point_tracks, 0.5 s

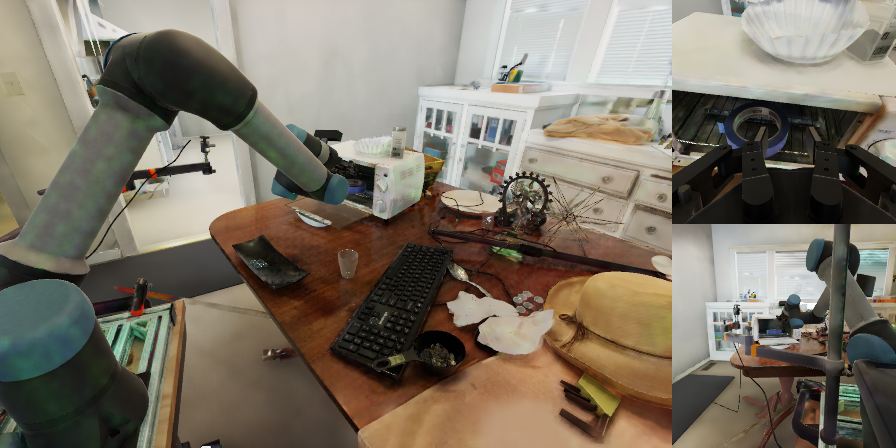R 40 -182 1053, 57 17 81, 78 19 -59, 39. Camera 489, -1 -89 -46
0: (326.9, 158.7, 0.956)
1: (340.9, 169.8, 1.071)
2: (354.9, 171.4, 1.035)

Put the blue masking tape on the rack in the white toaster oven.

0: (327.4, 159.8, 0.959)
1: (341.2, 170.9, 1.073)
2: (355.3, 172.6, 1.038)
